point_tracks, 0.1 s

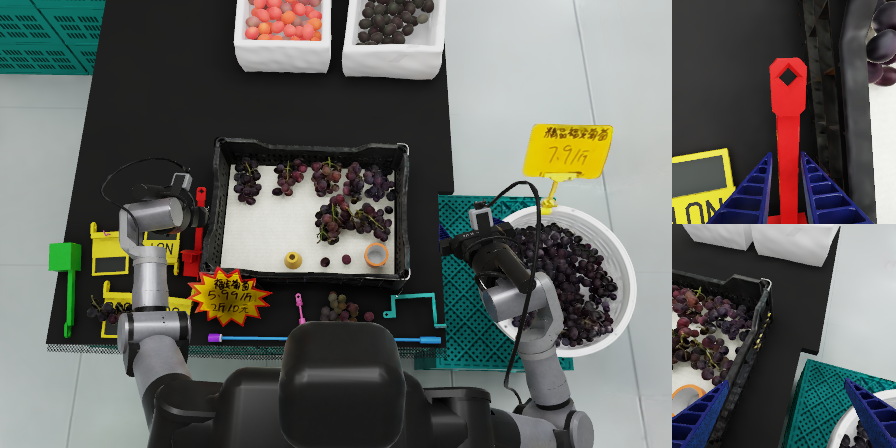R 300 -7 1186, -20 -56 80, 96 -26 6, 103. L -380 -20 1380, 12 -5 99, 99 8 -11, 28. Camera 1394, 2 -29 -96
0: (484.6, 251.7, 1.090)
1: (437.6, 227.8, 1.182)
2: (486.8, 214.1, 1.190)
10: (180.0, 218.5, 1.261)
11: (206.8, 217.3, 1.377)
12: (190.2, 215.9, 1.382)

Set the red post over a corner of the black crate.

10: (181.1, 218.3, 1.267)
11: (207.5, 217.1, 1.384)
12: (191.4, 215.7, 1.389)
